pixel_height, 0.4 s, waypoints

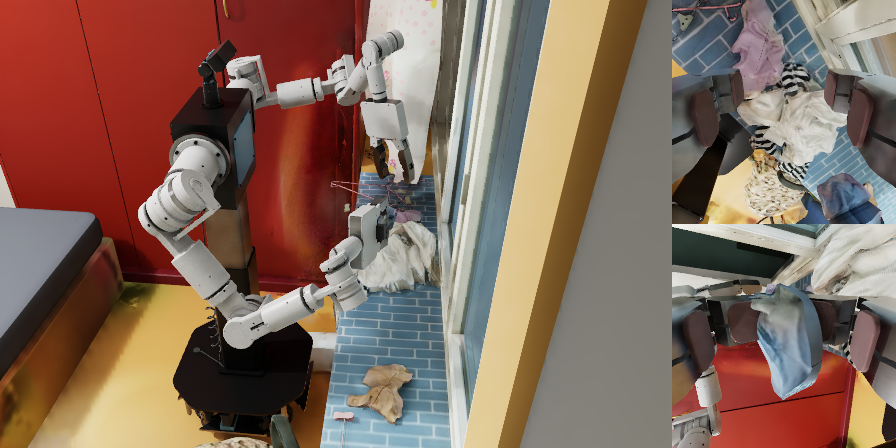R 156 1015 1520, 37 30 88, -1 95 -31, 4. L 211 1032 1800, 22 97 -7, 69 -21 -69, 101. Camera 1276, 0 56 83, 100 0 0

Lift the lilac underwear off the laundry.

R384251230493515517499 L396194138513537494486
